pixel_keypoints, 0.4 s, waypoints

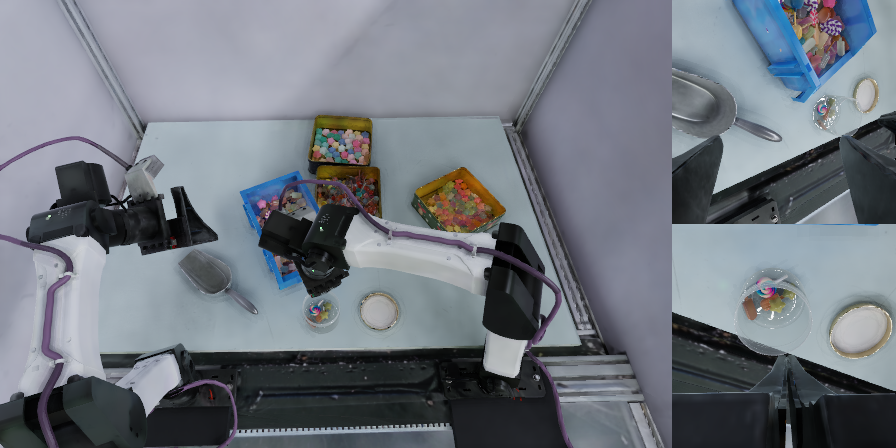R -27 123 768, -11 26 96, 89 -41 21, 0. L -265 24 730, 48 -12 87, 85 -16 -49, 84. Camera 859, 1 -53 -85

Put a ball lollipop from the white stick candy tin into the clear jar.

R493596504479603503488596504 L300535500379513498340525502
